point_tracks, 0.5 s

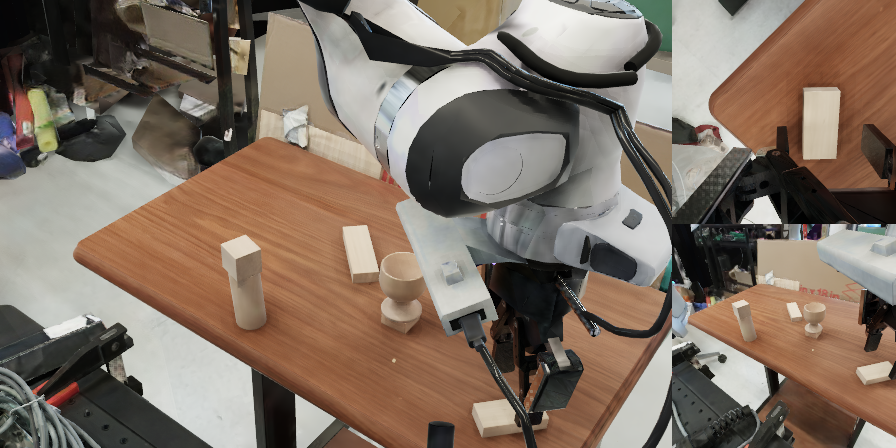R 155 143 682, -1 82 57, -18 -56 81, 57. Camera 550, 0 -82 -57
0: (536.6, 281.2, 0.613)
1: (532.2, 424.0, 0.651)
2: (499.7, 358.4, 0.713)

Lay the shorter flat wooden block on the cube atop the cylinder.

0: (530.2, 302.5, 0.626)
1: (527.2, 441.7, 0.663)
2: (495.3, 375.3, 0.726)
